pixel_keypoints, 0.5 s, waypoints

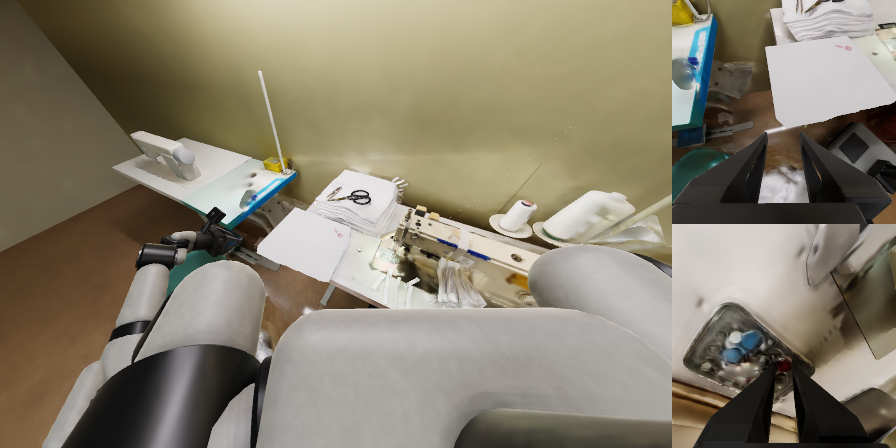R 704 327 568, -1 55 84, -31 -80 52, 19. L -361 55 668, 45 3 89, 79 45 -42, 39. Base. Camera 669, -2 -68 -74

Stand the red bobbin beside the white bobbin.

R782660492735670500728659483 L362526500405530497394516504 B500500500
